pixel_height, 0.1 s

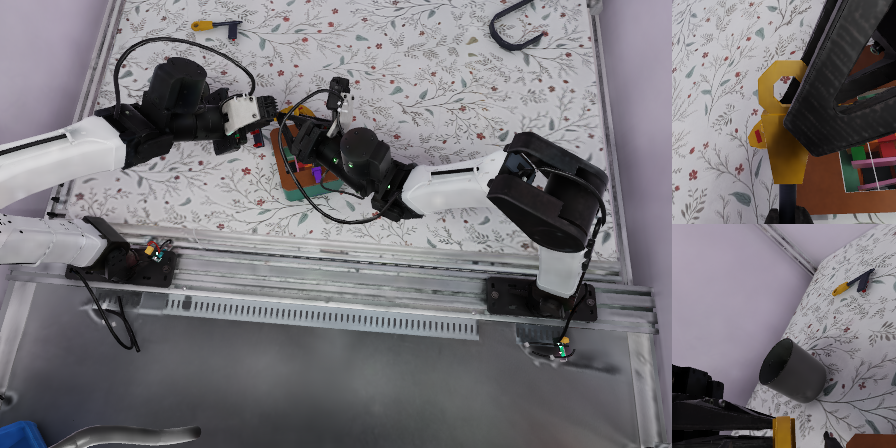R -75 692 417, -72 11 68, 51 75 41, 43. L -132 714 427, 70 60 38, 19 36 -91, 7. Camera 854, 0 95 31, 100 -1 0

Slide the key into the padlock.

R289119158500499498501 L261122139500500500493
